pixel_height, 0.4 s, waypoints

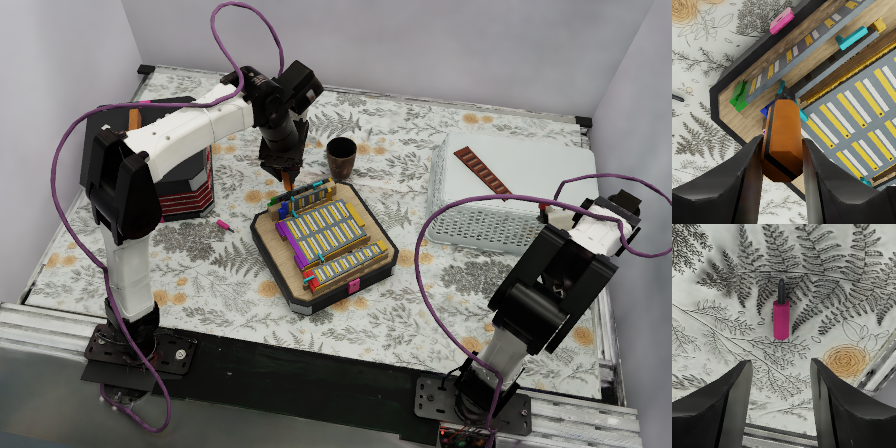R 419 918 479, -3 98 21, 99 0 15, 33. L -87 815 686, 10 93 35, 98 -4 -19, 20. Camera 988, 1 82 57, 100 -1 0

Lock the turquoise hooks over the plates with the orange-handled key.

R556296070500500500501 L283165210497550508480
